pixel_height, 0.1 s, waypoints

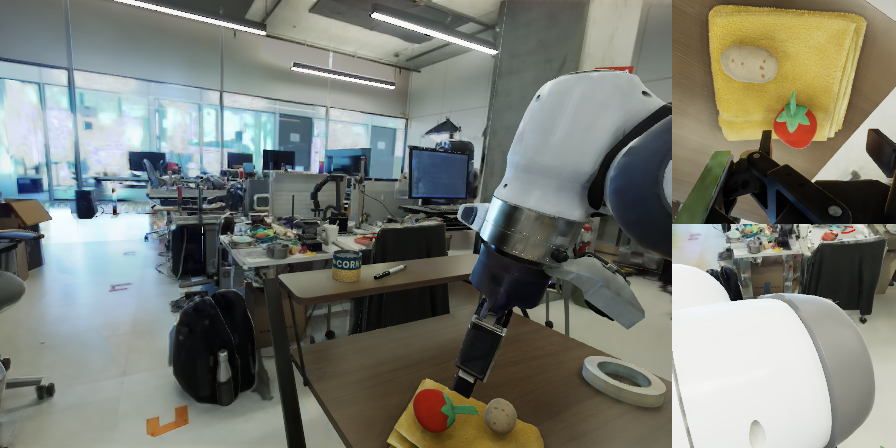R 178 245 368, -16 98 12, -56 1 -83, 81. Camera 371, 1 17 98, 100 -5 0

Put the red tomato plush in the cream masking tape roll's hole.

R441389080496495495499
